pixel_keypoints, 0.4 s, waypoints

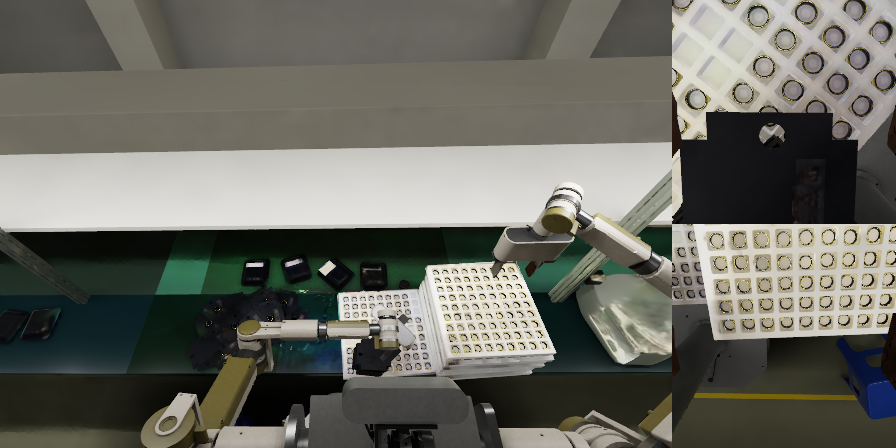R 470 126 917, 3 62 79, 100 -2 -2, 84. L 211 379 1188, 24 45 86, 67 57 -49, 84. Camera 1342, -3 -62 -79

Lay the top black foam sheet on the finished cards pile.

R693533501655572501694570501 L556653502571680502548647501
